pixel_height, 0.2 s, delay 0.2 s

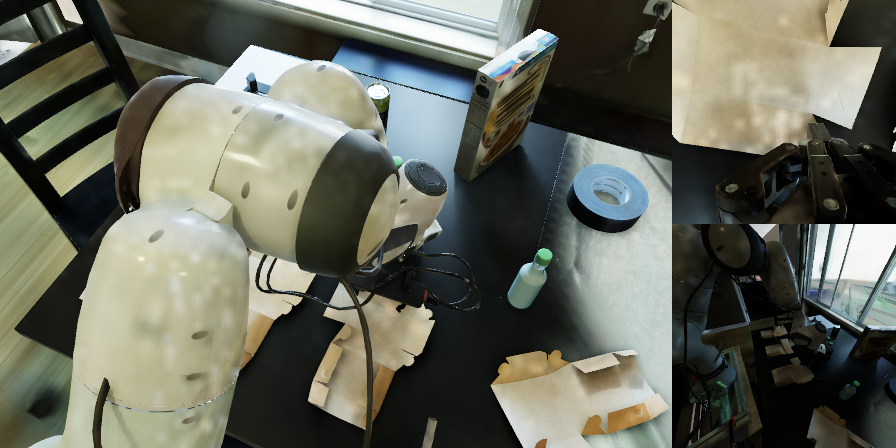R 52 919 512, -22 97 4, -95 -23 21, 2. Camera 955, 0 81 58, 100 0 0

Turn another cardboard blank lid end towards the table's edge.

R363284036500500500531
